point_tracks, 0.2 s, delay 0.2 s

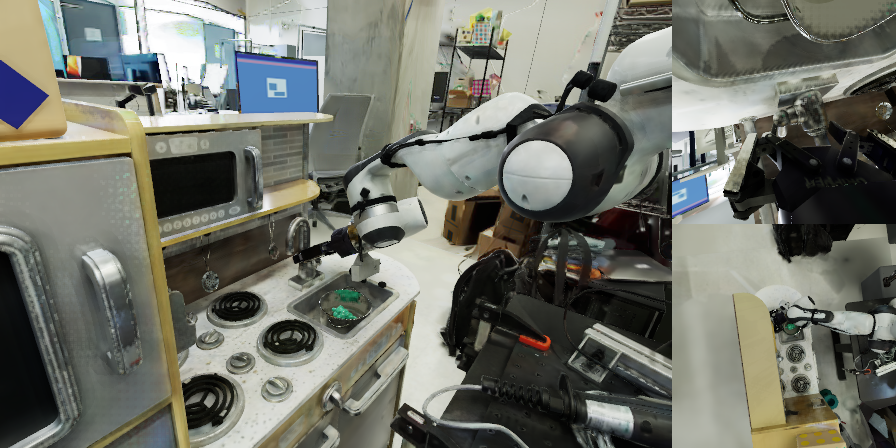R -87 92 931, -82 35 46, -47 5 -88, 88. Camera 484, 5 -93 -36
0: (340.3, 243.6, 0.876)
1: (314.1, 255.7, 0.978)
2: (291.6, 261.3, 0.883)

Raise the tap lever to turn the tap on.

0: (341.8, 238.3, 0.868)
1: (313.1, 248.8, 0.968)
2: (291.4, 253.6, 0.871)
